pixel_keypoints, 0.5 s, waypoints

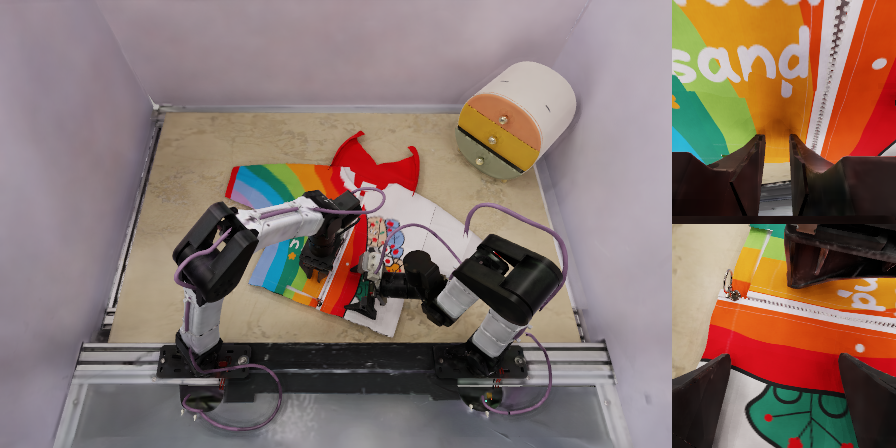R 35 151 974, -94 0 35, 17 -89 43, 86. L -48 122 994, -3 48 88, 92 35 -16, 21. Camera 971, 0 -46 -89

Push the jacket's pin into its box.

R566603505513633506521567512 L480542499490579499472567500
